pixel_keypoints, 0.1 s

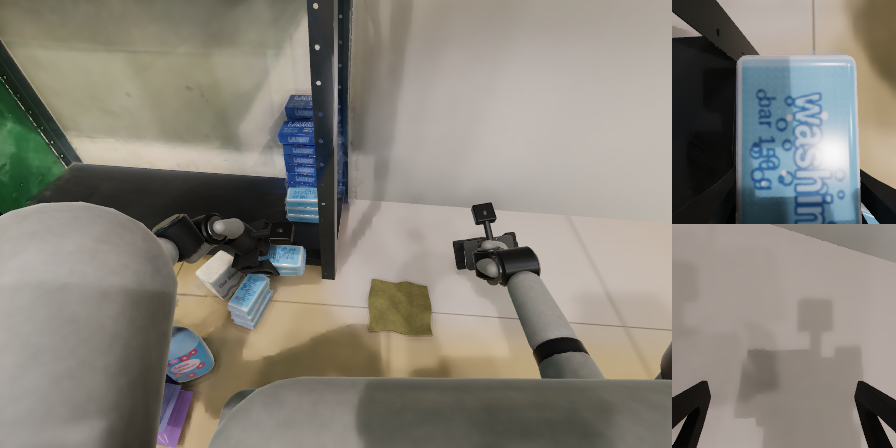R 349 58 815, 14 -6 99, 97 -17 -15, 89. L -132 84 737, 51 51 70, -7 83 -55, 52. Base. Camera 662, 0 -69 -73

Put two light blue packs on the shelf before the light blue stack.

R657546500618540500664530500 L400502505437550521441532489 B500500500
